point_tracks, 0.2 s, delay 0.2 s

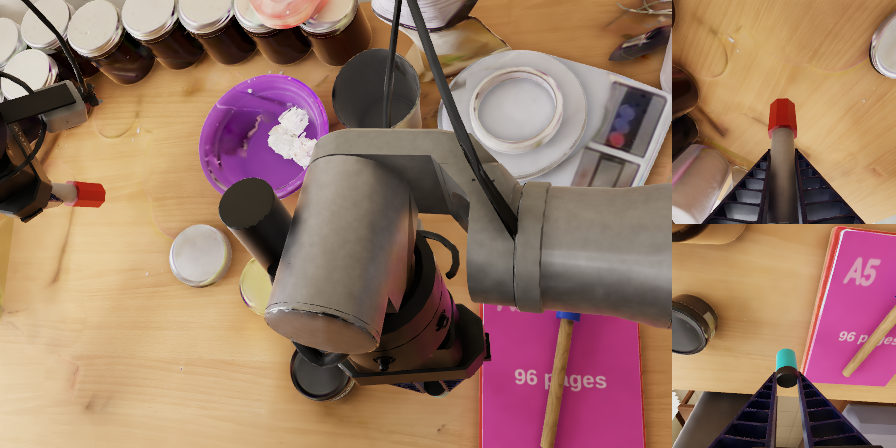R 90 146 640, 29 43 85, 96 -13 -26, 22. L -328 -37 807, 18 22 96, 54 79 -28, 23. Camera 740, -28 -27 -92
0: (408.4, 345.5, 0.538)
1: (411.9, 384.5, 0.646)
2: (457.2, 381.2, 0.635)
10: (-16.3, 160.2, 0.692)
11: (60.6, 206.6, 0.801)
12: (44.7, 177.8, 0.813)

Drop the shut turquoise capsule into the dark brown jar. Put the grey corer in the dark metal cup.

0: (419.6, 214.7, 0.537)
1: (425.9, 270.2, 0.645)
2: (447.0, 274.8, 0.638)
10: (-39.5, 241.3, 0.701)
11: (64.5, 232.2, 0.802)
12: (55.9, 218.5, 0.806)
